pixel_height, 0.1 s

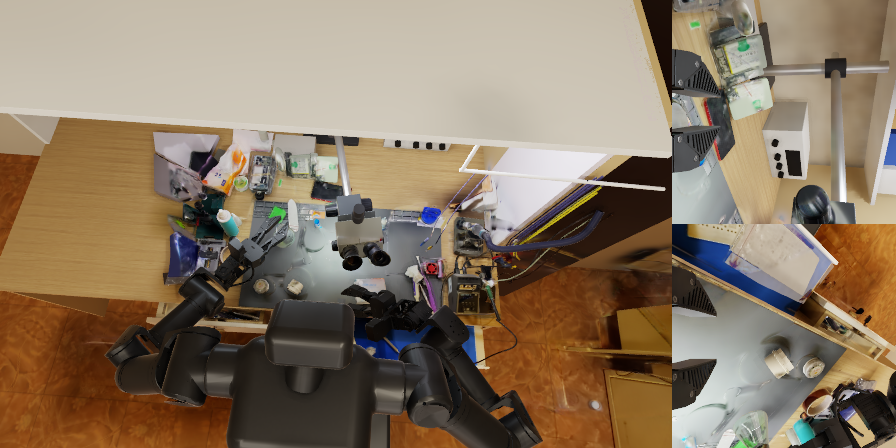R 53 1243 231, -69 67 27, -22 -56 80, 42. L -163 1216 480, 61 15 78, 79 0 -62, 28. Camera 1326, 1 93 36, 100 -1 0

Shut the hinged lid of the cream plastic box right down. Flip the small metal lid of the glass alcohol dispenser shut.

R345299088505495496516 L281228089495500503496
